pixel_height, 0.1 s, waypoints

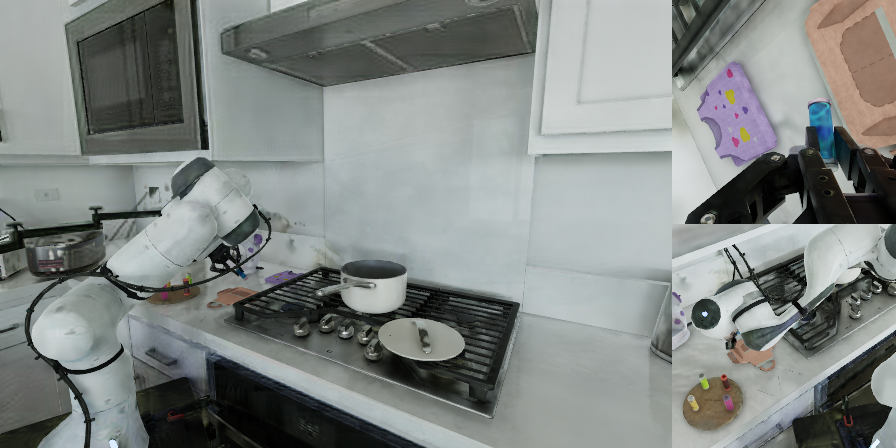R -371 387 1241, 58 77 26, -71 64 -30, 15. Camera 465, 0 17 99, 100 1 0

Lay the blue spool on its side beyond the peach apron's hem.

R254277050448480495485
